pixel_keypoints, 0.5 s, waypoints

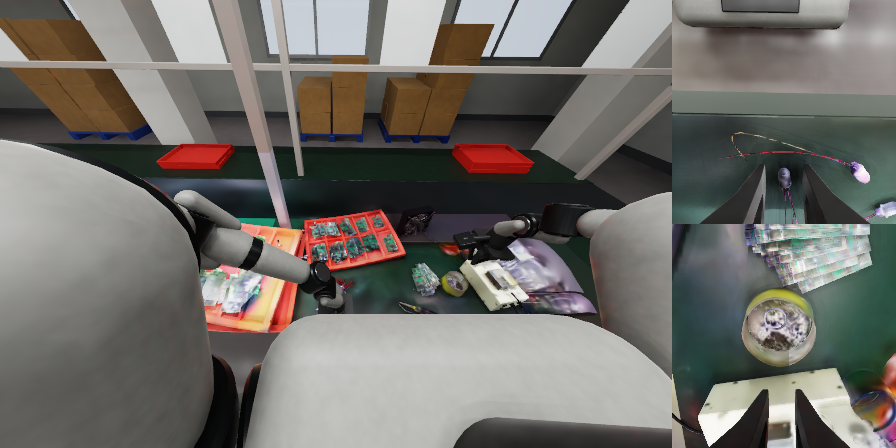R 428 113 587, -11 69 71, -3 -72 69, 14. L -2 302 620, -1 72 69, -100 1 -3, 20. Base. Camera 669, 1 -70 -72

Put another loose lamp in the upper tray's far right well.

R664516503640563494632545506 L500613502496637503502636502 B500500500
